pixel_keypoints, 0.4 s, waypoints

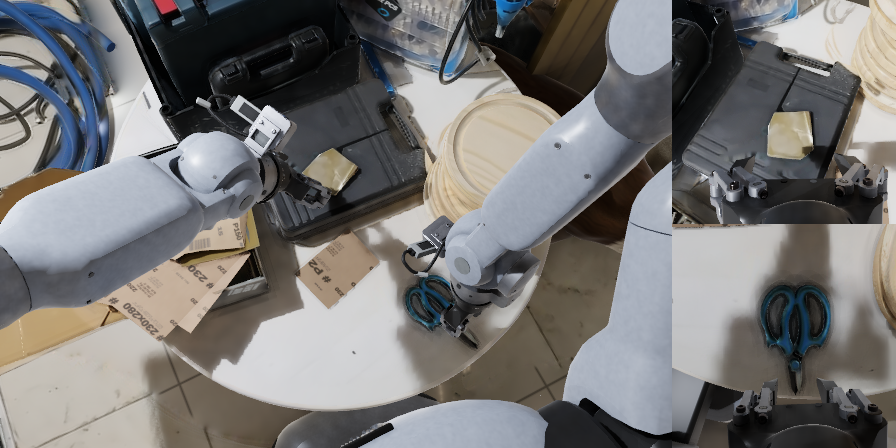R 210 162 963, 11 45 89, 74 -63 22, 45. L -45 -79 944, 31 -8 95, 77 61 -20, 89. Camera 1021, 0 -33 -94

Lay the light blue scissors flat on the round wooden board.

R621608550601664545630623545 L441427500499458499445395501
